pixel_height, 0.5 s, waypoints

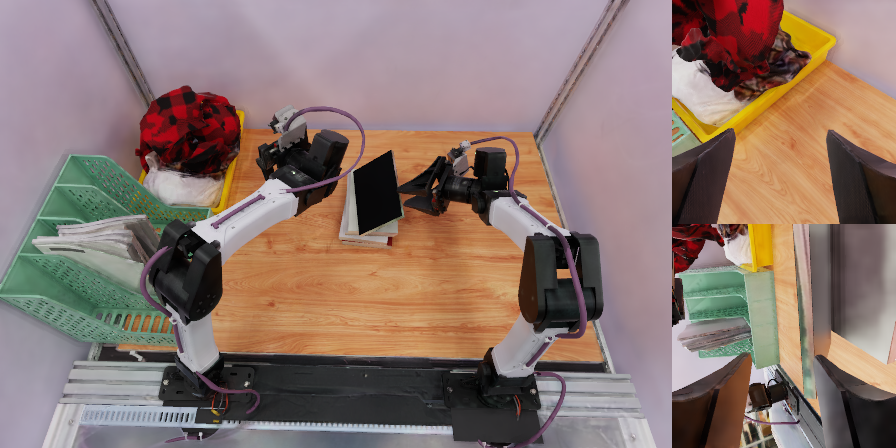R 158 767 562, -81 36 46, 38 92 -7, 48. L -149 681 615, -66 12 74, 75 3 66, 64. Camera 939, -1 85 53, 100 1 0

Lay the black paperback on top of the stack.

R430193201497526500501 L269152261501498500499
